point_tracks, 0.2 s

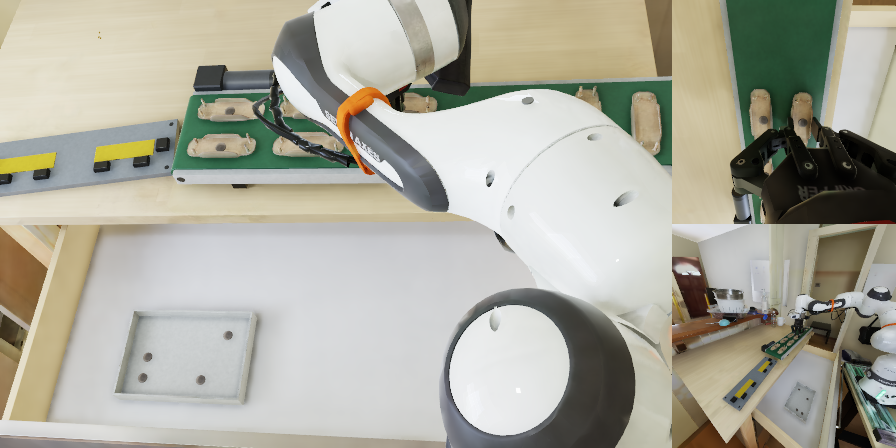R 76 -113 973, 18 50 85, -11 87 -49, 32. Camera 848, -17 -49 -85
0: (383.3, 75.0, 0.872)
1: (396.2, 120.8, 0.986)
2: (393.3, 153.3, 0.961)

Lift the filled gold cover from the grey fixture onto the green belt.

0: (385.5, 76.9, 0.872)
1: (396.9, 127.3, 0.983)
2: (395.2, 149.1, 0.966)
